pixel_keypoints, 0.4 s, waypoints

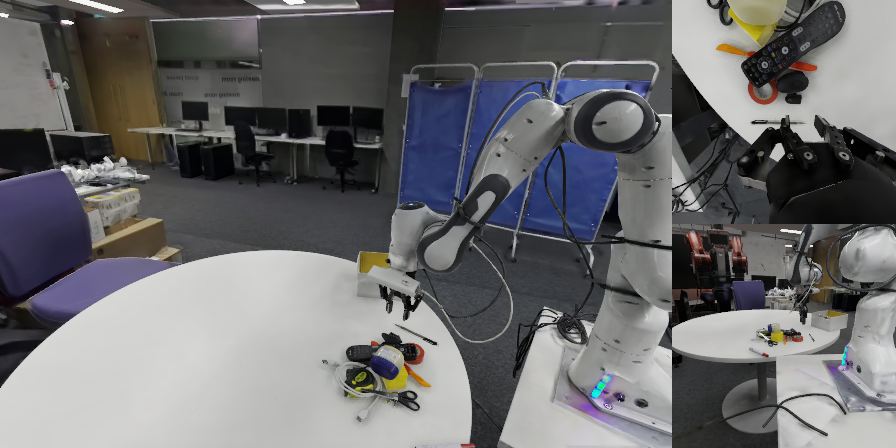R 183 265 963, -3 92 38, -81 -25 54, 47. Camera 681, 4 -93 -37

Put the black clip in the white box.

R564612514569670512552655511
